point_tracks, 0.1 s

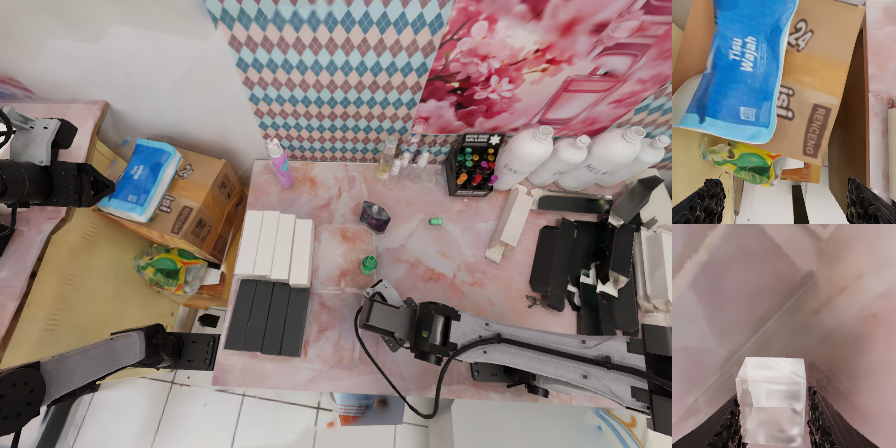R 132 229 652, -7 25 97, 80 -57 20, 30. L -427 -66 479, 4 -9 100, 100 4 -3, 59. Camera 712, -2 -37 -93
0: (407.4, 326.0, 0.536)
1: (383.2, 327.1, 0.647)
2: (399.2, 313.5, 0.657)
10: (7.5, 182.0, 0.359)
11: (114.0, 187.1, 0.477)
12: (70.2, 185.4, 0.480)

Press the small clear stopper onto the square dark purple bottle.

0: (406.4, 325.3, 0.535)
1: (381.7, 326.6, 0.646)
2: (397.5, 313.0, 0.657)
10: (7.4, 181.9, 0.359)
11: (114.3, 187.1, 0.477)
12: (69.8, 185.4, 0.480)
